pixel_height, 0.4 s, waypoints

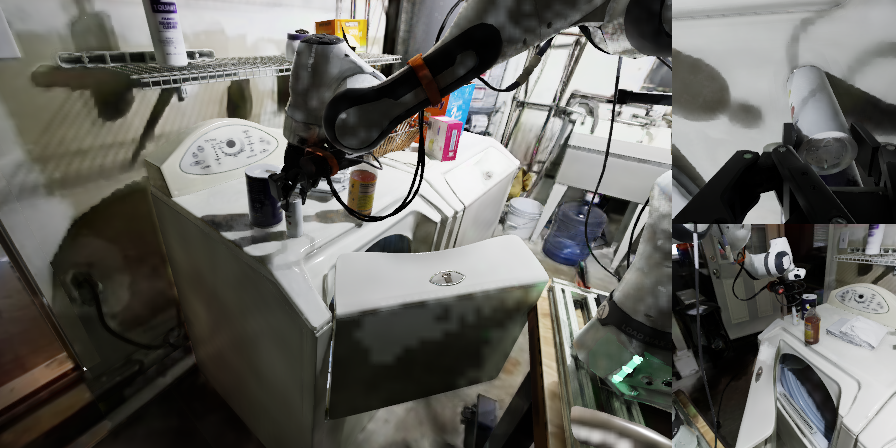R -79 353 654, -17 97 19, -72 1 -70, 41. Camera 435, 3 53 85, 100 -5 0

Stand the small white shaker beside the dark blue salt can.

R288205075500500501460
